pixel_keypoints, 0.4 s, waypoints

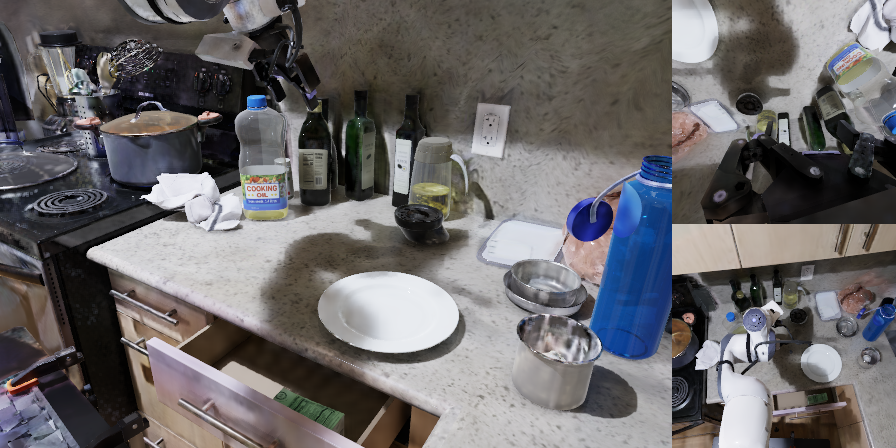R -69 -222 901, 33 65 69, -70 -32 64, 86. Camera 624, 0 -91 -42

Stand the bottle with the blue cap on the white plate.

R396204572441292581404285560
